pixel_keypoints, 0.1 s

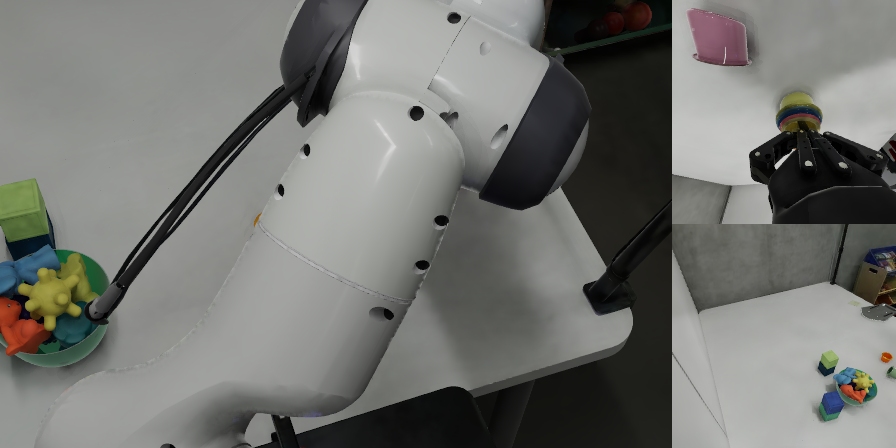R 44 -20 1353, -46 51 72, -2 81 -59, 2. Camera 1152, 0 -58 -81

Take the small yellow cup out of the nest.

R578402505532449513532505496
